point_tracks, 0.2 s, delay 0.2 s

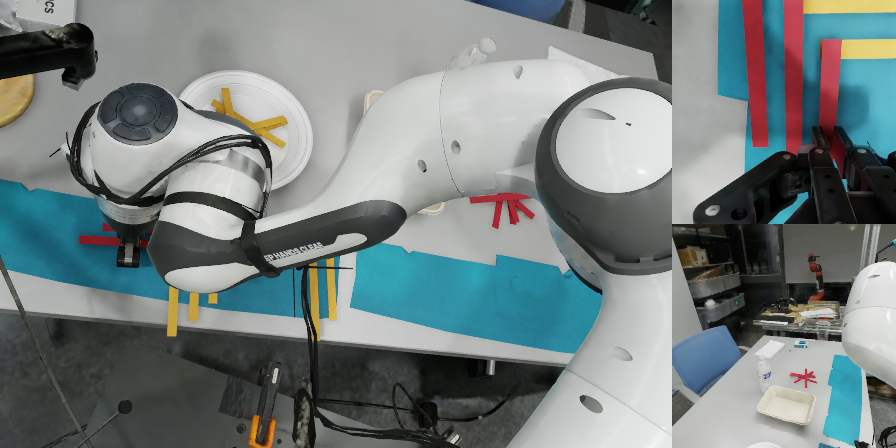R -292 23 848, -32 36 87, 5 93 -37, 11. Camera 865, 31 -36 -88
0: (132.3, 207.0, 0.743)
1: (131.4, 229.7, 0.854)
2: (129.7, 250.3, 0.842)

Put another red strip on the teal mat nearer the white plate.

0: (132.0, 207.1, 0.743)
1: (131.8, 224.8, 0.856)
2: (129.3, 255.3, 0.839)
